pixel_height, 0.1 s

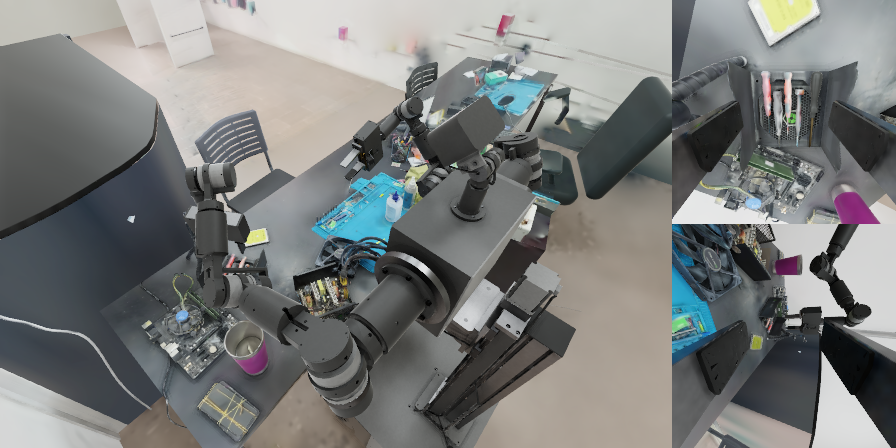R 38 660 853, -65 31 -70, -21 -95 -22, 59. L -328 773 618, 1 99 13, 98 2 -20, 76. Camera 905, 0 73 68, 100 0 0

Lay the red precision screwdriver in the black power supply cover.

R347170245500500500501 L230246136501501498499
